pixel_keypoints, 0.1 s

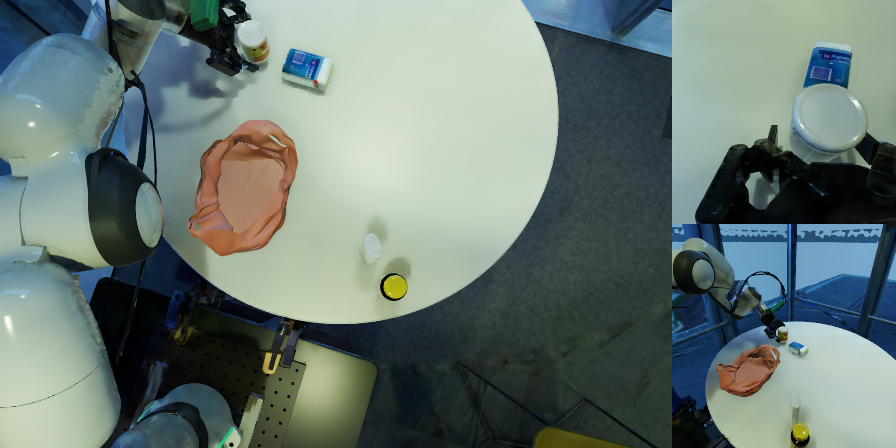R -159 -356 945, 71 14 69, -5 99 -14, 84. Camera 921, 0 -14 -99

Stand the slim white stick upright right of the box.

R366192470423198473419267473
